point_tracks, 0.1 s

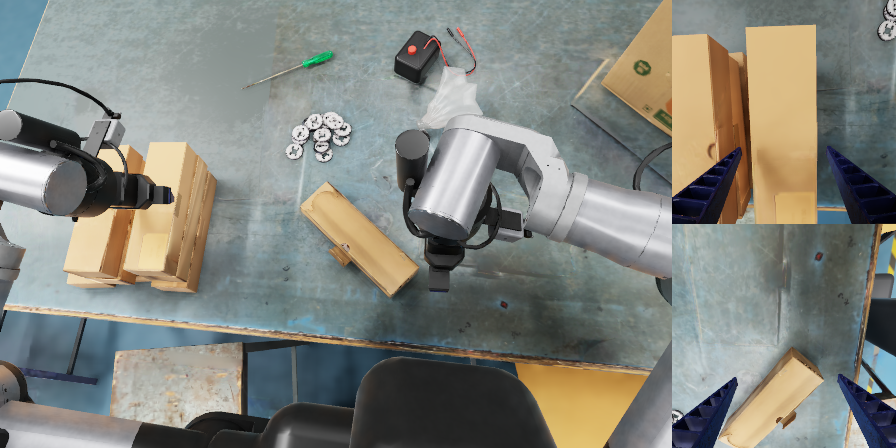R 169 39 727, 21 31 93, -9 95 -30, 103. L -335 -47 783, 11 -2 99, 99 3 -11, 85. Camera 870, -10 -32 -94
0: (438.7, 225.1, 0.616)
1: (439.0, 212.5, 0.746)
2: (437.6, 284.6, 0.709)
10: (105.4, 194.3, 0.664)
11: (176.1, 198.3, 0.777)
12: (120.4, 197.0, 0.789)

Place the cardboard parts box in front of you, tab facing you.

0: (421.3, 227.2, 0.635)
1: (425.4, 216.1, 0.765)
2: (404.0, 282.6, 0.732)
10: (105.3, 194.4, 0.664)
11: (176.2, 198.3, 0.777)
12: (120.2, 197.0, 0.789)
